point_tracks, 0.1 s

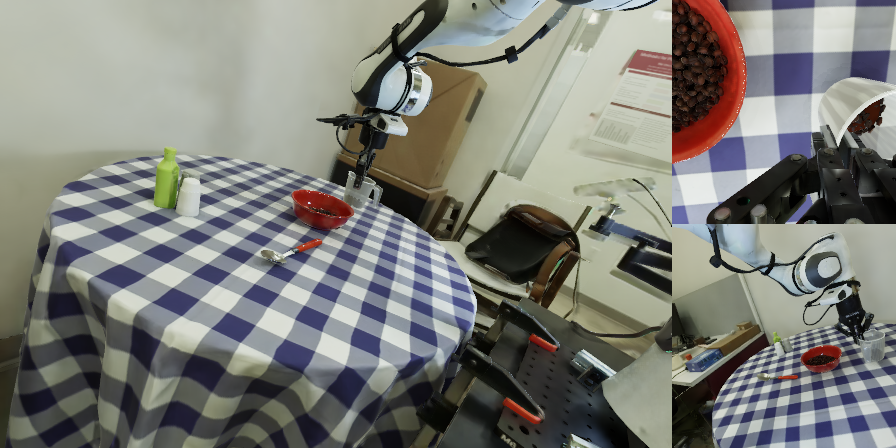R 62 -112 928, -28 85 44, 30 -36 88, 4. Camera 314, 30 -88 -36
0: (372.0, 143.5, 0.875)
1: (357.0, 185.4, 0.918)
2: (359.0, 183.3, 0.938)

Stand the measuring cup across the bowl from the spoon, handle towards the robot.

0: (368.8, 148.8, 0.894)
1: (354.8, 189.6, 0.939)
2: (356.8, 187.8, 0.956)
